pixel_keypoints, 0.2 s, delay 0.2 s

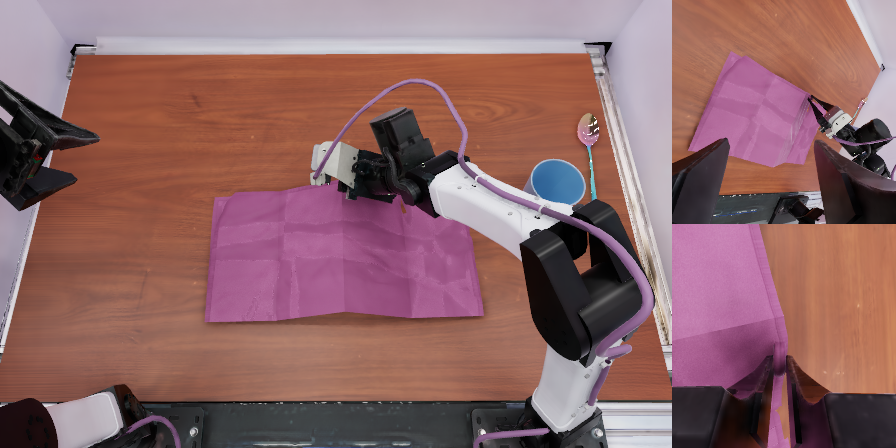R 45 -73 892, -54 -3 84, 14 -99 5, 9. L -326 -85 618, 27 -32 91, 62 -66 -42, 64. Camera 851, 0 -38 -92

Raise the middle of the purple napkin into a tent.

R584437511523438480525422481 L152432500253358498224435501
